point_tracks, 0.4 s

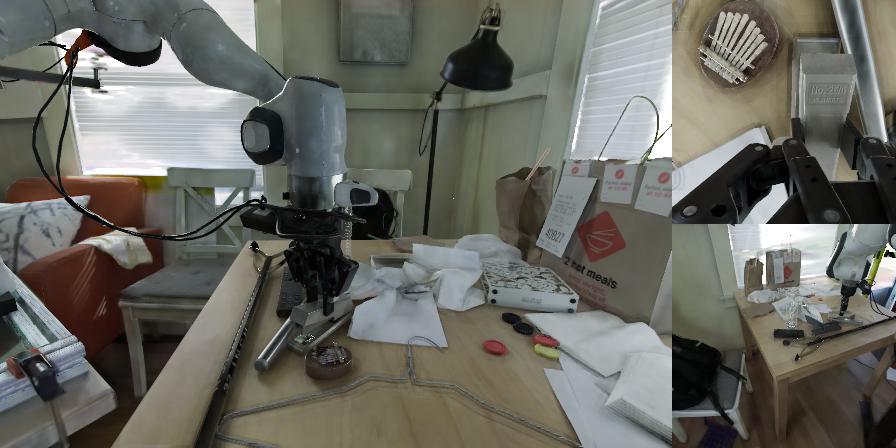R -26 133 541, 1 96 26, -80 -15 58, 31. Camera 327, 1 -96 -27
0: (318.7, 235.3, 0.509)
1: (332.5, 309.3, 0.526)
2: (308.4, 300.1, 0.556)

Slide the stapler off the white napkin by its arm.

0: (324.5, 239.1, 0.509)
1: (329.2, 310.3, 0.534)
2: (319.5, 306.5, 0.546)
